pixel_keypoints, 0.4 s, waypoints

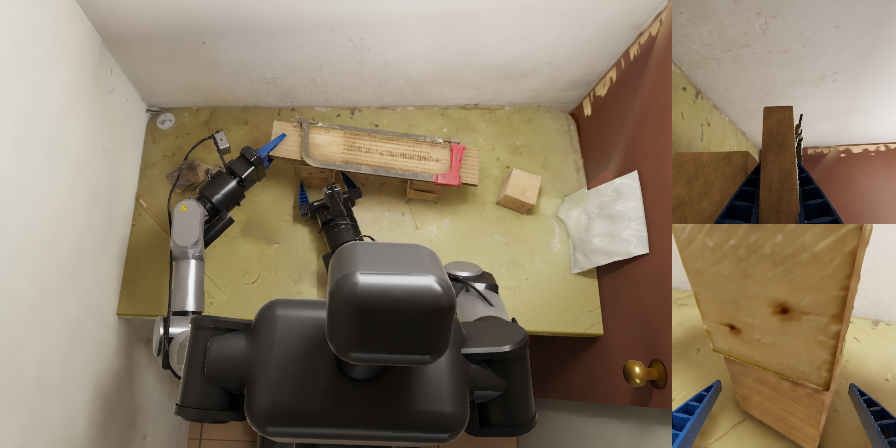R -37 -115 1327, -31 -80 51, 95 -31 9, 101. L -128 -197 1196, 67 -70 26, 7 -29 -96, 21. Camera 1275, 0 -30 -96

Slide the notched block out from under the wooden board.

R498486502463442502507421502 L410427499446373508447379491
